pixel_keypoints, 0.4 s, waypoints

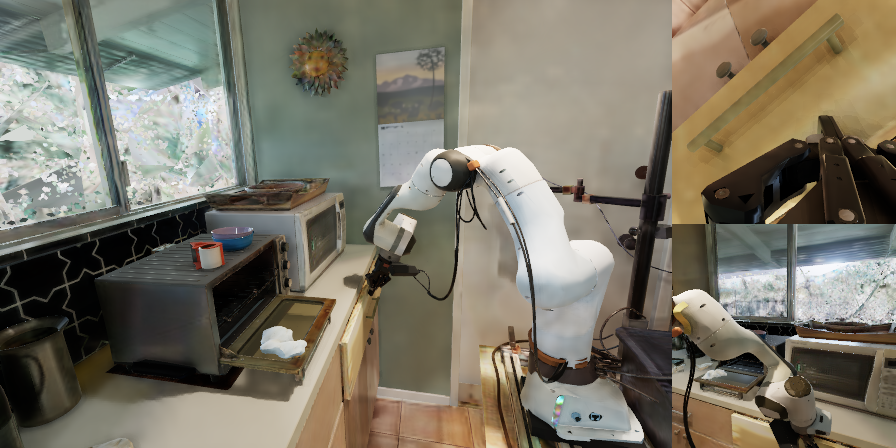R 142 275 1343, -37 88 30, -78 -11 -62, 0. Camera 757, -5 -97 -23

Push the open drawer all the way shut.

R542565509533603509529603509
